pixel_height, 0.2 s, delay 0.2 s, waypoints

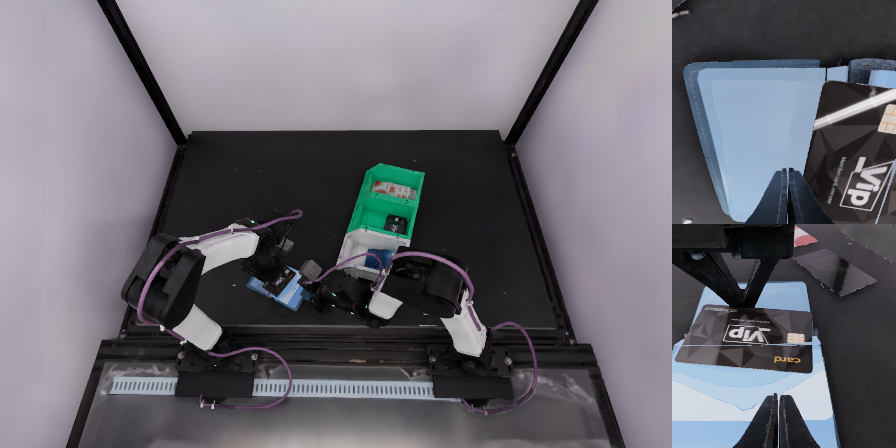R -106 936 377, -79 42 45, 50 0 87, 0. L -205 942 399, -8 100 4, 87 9 -48, 0. Camera 965, -1 86 51, 100 2 0

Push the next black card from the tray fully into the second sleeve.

R302283029500500499500 L275279024494500490500
